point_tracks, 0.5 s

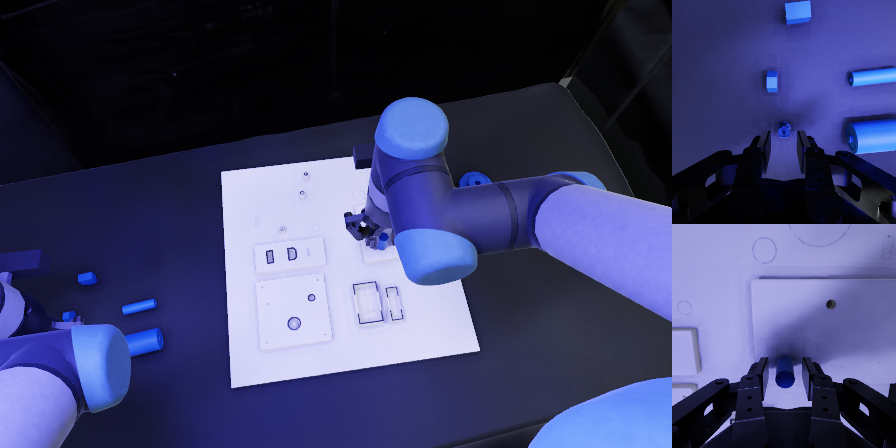R 77 22 768, -2 43 90, 99 -12 8, 31. L -397 174 682, -1 45 89, 99 -12 8, 25. Camera 748, 1 -44 -90
0: (393.0, 202.2, 0.660)
1: (367.9, 239.3, 0.766)
2: (399.0, 235.5, 0.770)
10: (10.0, 323.3, 0.575)
11: (76.1, 342.8, 0.684)
12: (44.0, 347.0, 0.681)

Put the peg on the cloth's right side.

0: (392.7, 202.0, 0.661)
1: (377.3, 238.6, 0.768)
2: (389.7, 237.1, 0.770)
10: (10.1, 323.4, 0.575)
11: (76.1, 342.8, 0.684)
12: (44.0, 347.1, 0.681)
